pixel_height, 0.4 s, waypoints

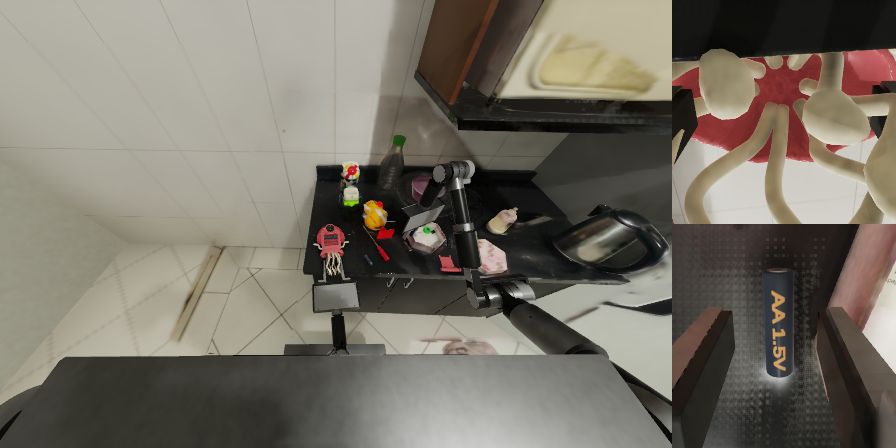R 288 603 430, 0 100 0, 92 0 40, 24. L -9 641 326, -9 -7 99, -100 0 -9, 52. Base. Head 0 52. Camera 665, 0 78 63, 100 0 0

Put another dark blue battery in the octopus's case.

R404241021499499500501 L333264024500500500459 B500500500
